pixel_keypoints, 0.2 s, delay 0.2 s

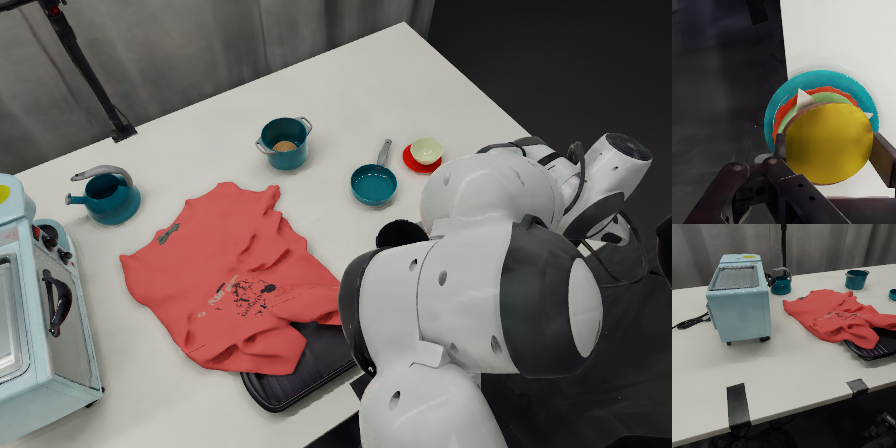R 408 101 895, -6 63 77, -44 -71 55, 63. Camera 871, 0 -51 -86

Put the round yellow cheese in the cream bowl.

R726509471712584477686544471
